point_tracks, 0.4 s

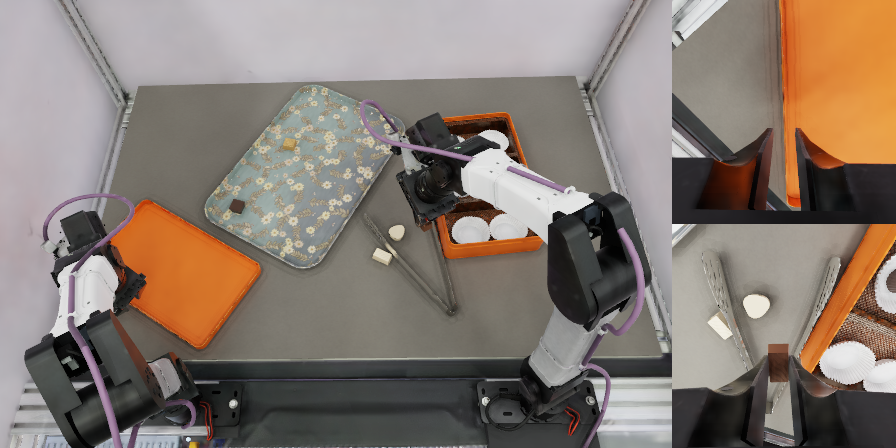R 167 -13 982, -15 20 97, 89 -40 22, 20. L -393 142 966, -31 27 91, 54 -74 40, 23. Camera 951, -4 -49 -87
0: (445.0, 202.3, 0.866)
1: (413.9, 221.3, 0.978)
2: (431.6, 213.1, 0.987)
10: (124.0, 289.8, 0.857)
11: (136.0, 290.5, 0.975)
12: (120.1, 308.4, 0.958)

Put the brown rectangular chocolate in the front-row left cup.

0: (486.9, 200.1, 0.853)
1: (456.8, 214.9, 0.970)
2: (473.0, 210.8, 0.973)
10: (124.0, 289.8, 0.857)
11: (136.0, 290.6, 0.975)
12: (120.2, 308.4, 0.958)
